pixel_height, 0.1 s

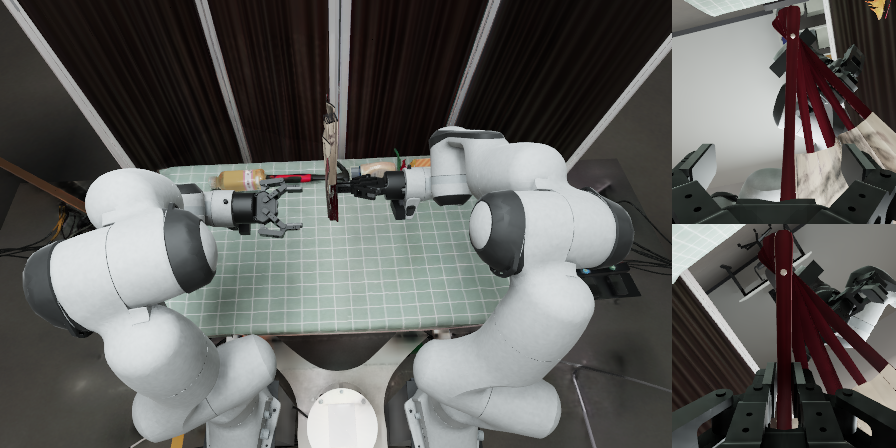R 22 850 603, -100 1 -4, 3 -55 -84, 11. L -84 829 528, 100 2 4, -3 -22 98, 85. Camera 1116, 0 86 50, 100 0 0

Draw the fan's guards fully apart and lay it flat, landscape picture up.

R343189264498498501489 L301205283500497497500
